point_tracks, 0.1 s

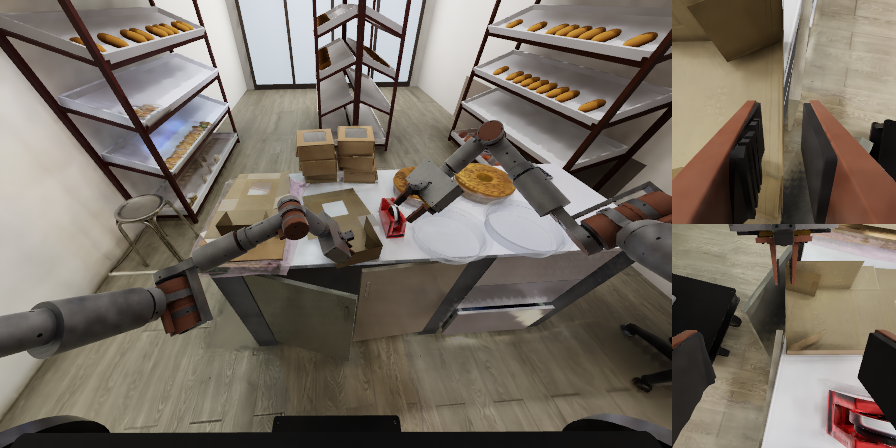R 206 -43 685, -64 66 39, -27 -67 69, 72. L 42 86 751, 55 45 70, 28 70 -66, 18. Base. Camera 684, 0 -71 -70
0: (437.5, 180.1, 0.638)
1: (412.5, 219.6, 0.653)
2: (397.8, 200.4, 0.717)
10: (327.9, 234.8, 0.667)
11: (350.6, 254.6, 0.739)
12: (347.0, 245.6, 0.764)
base: (0.000, 0.000, 0.000)

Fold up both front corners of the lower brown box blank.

0: (437.5, 180.1, 0.638)
1: (412.5, 219.6, 0.653)
2: (397.9, 200.4, 0.717)
10: (317.0, 228.3, 0.636)
11: (345.6, 254.3, 0.690)
12: (338.3, 235.1, 0.744)
